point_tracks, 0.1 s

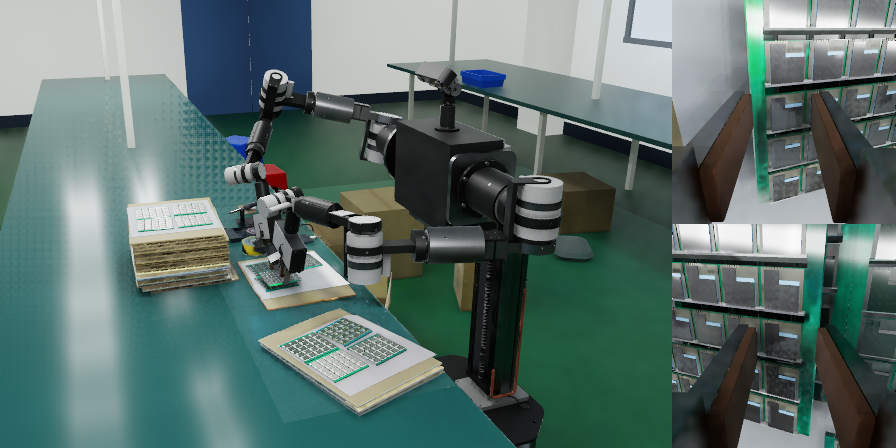R -188 128 2086, 15 99 3, -41 4 91, 24. L -152 156 2010, -15 78 61, -41 -61 68, 24. Camera 882, 0 -94 -34
0: (268.1, 227.0, 2.082)
1: (276.6, 266.1, 2.066)
2: (271.8, 265.8, 2.105)
10: (288.9, 246.1, 1.937)
11: (281.7, 272.2, 2.025)
12: (287.1, 282.2, 1.995)

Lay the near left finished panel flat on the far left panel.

0: (265.9, 228.6, 2.081)
1: (274.4, 267.7, 2.064)
2: (269.8, 267.4, 2.103)
10: (286.4, 247.8, 1.937)
11: (279.5, 273.8, 2.025)
12: (284.7, 283.5, 1.996)
